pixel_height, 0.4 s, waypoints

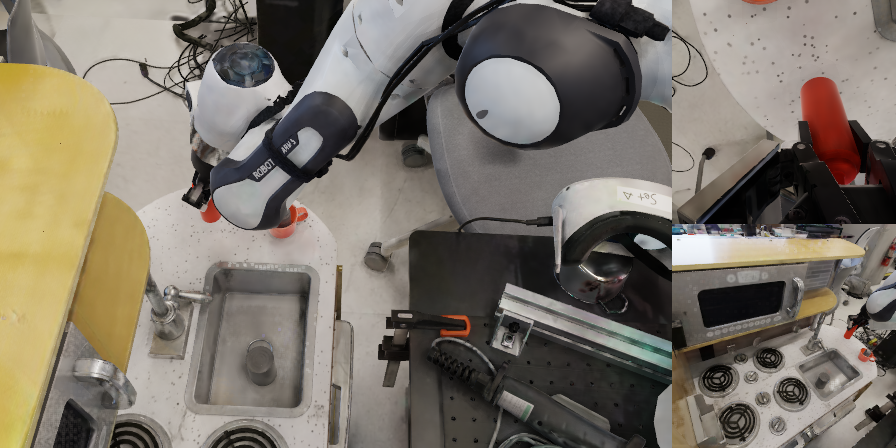R -204 845 599, -28 95 13, -40 0 -91, 32. Camera 946, 0 84 54, 100 0 0

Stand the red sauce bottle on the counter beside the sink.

R207197070500501500469
